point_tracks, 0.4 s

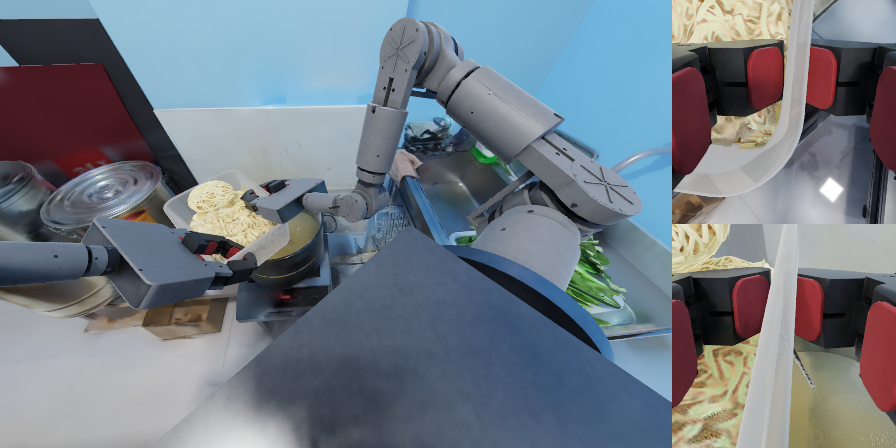R -284 -112 759, -71 -18 68, 65 -53 54, 3. L -247 87 583, 29 12 95, 76 57 -30, 3. Base. Head -42 50. Camera 876, 0 -65 -76
0: (273.1, 195.4, 0.678)
1: (253.0, 193.9, 0.753)
2: (258.4, 191.1, 0.765)
10: (207.7, 256.9, 0.469)
11: (248.0, 258.4, 0.580)
12: (242.8, 253.3, 0.586)
base: (0.000, 0.000, 0.000)
head: (-0.733, 0.872)

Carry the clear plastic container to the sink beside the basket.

0: (272.8, 194.7, 0.677)
1: (252.8, 192.9, 0.752)
2: (257.8, 190.4, 0.763)
10: (207.2, 256.7, 0.468)
11: (247.4, 257.4, 0.580)
12: (242.7, 252.8, 0.586)
base: (0.000, 0.000, -0.001)
head: (-0.730, 0.874)
